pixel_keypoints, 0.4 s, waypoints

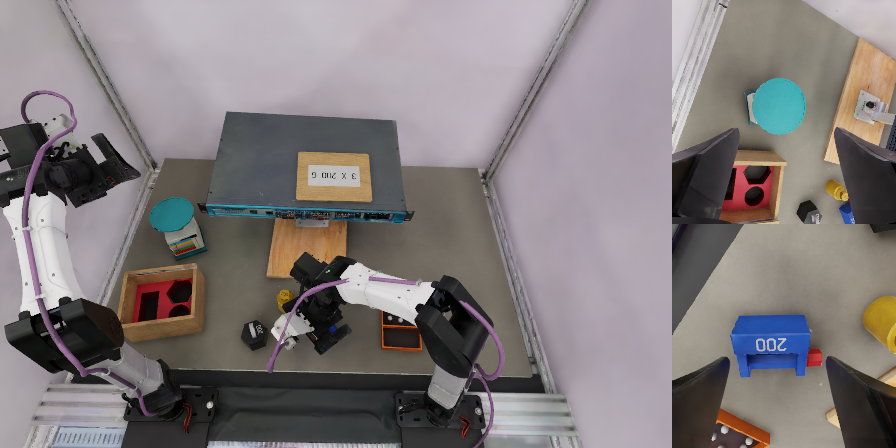R -38 251 915, -32 70 64, -65 -65 39, 88. L -481 -93 818, 1 -29 96, 89 -44 -14, 88. Camera 964, 3 -57 -82

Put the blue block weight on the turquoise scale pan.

R499621533499688528473639531 L246454500
